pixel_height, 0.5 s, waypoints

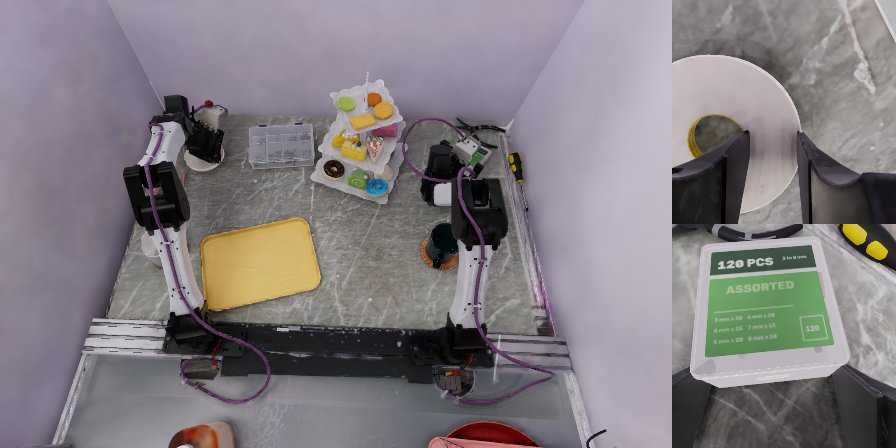R 400 949 693, 71 28 65, 68 -5 -73, 90. L -364 934 719, 29 84 47, 87 -2 -50, 34. Camera 972, 1 89 46, 100 -1 0

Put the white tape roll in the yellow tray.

R463161049507499499485 L213152051503500500486
